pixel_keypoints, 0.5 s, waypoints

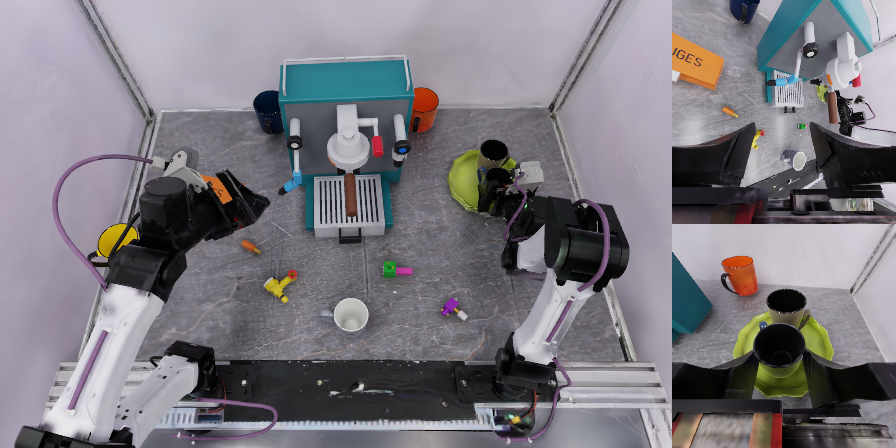R 380 -93 1062, -10 -80 59, 99 -10 3, 65. L -169 -30 823, 36 -48 80, 80 -28 -53, 84. Camera 952, -2 -49 -87

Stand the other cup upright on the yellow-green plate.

R673507513648449513666446512 L371526500429463500390488500
